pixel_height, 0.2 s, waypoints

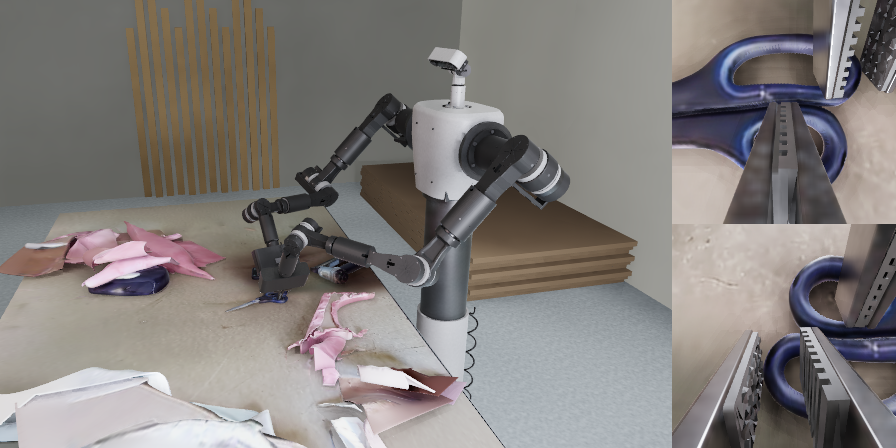R -167 853 1731, 27 82 -51, -88 -1 -48, 16. L -181 853 1686, -22 82 52, 92 1 38, 0. Camera 874, 0 34 94, 100 0 0

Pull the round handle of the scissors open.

R284288021500500500484 L279296018500500500500
